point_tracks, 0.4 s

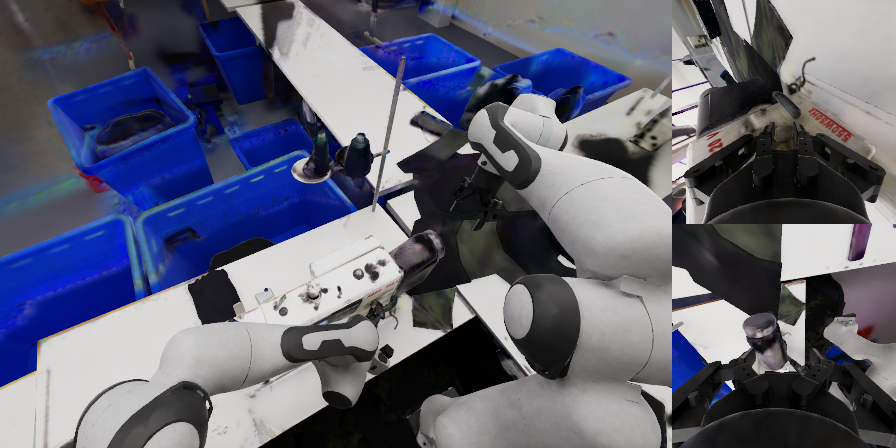R 368 -15 787, -24 80 55, 32 60 -73, 85. L 128 280 896, 38 -35 85, -53 67 52, 29. Camera 1004, 0 -58 -81
0: (486.9, 181.6, 0.721)
1: (452.7, 208.5, 0.825)
2: (477.1, 229.9, 0.748)
10: (364.3, 335.6, 0.793)
11: (370.6, 313.6, 0.908)
12: (379.8, 305.9, 0.883)

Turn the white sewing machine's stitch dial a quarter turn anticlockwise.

0: (486.8, 181.6, 0.721)
1: (452.6, 208.4, 0.825)
2: (477.0, 229.9, 0.748)
10: (364.0, 336.8, 0.791)
11: (369.0, 315.7, 0.910)
12: (380.8, 305.5, 0.877)
